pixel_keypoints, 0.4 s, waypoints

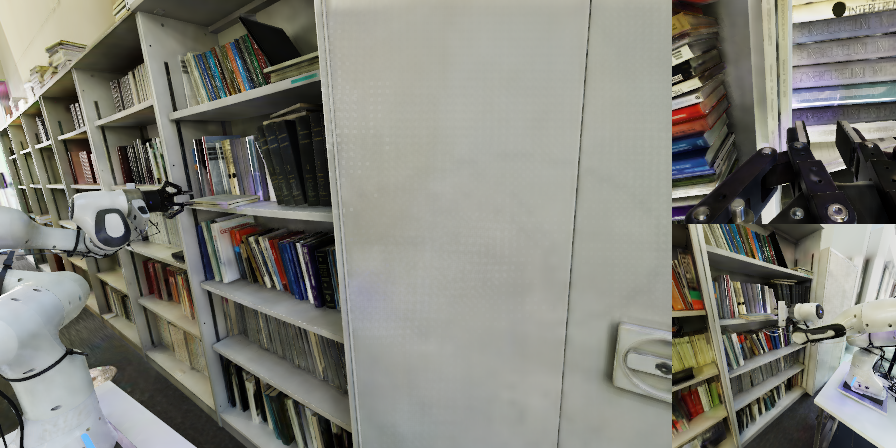R -519 -93 1173, 64 -14 76, -2 -99 -17, 29. Camera 621, -9 -97 -22

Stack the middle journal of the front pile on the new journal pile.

R323480540358479535357464536
